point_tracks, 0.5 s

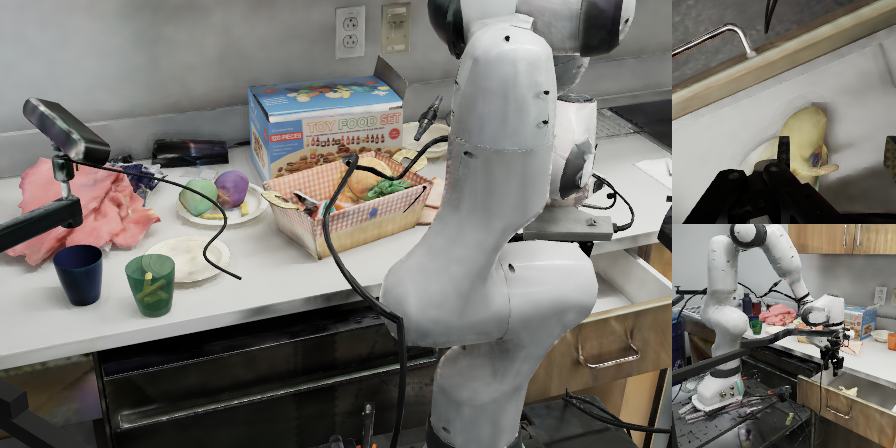R 354 103 1494, 1 86 51, -100 -3 7, 63. Camera 1016, 0 -87 -49
0: (551.5, 223.8, 1.433)
1: (568.0, 285.1, 1.491)
2: (518.6, 283.4, 1.497)

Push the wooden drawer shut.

0: (548.9, 227.5, 1.422)
1: (565.7, 290.5, 1.477)
2: (515.6, 288.4, 1.483)
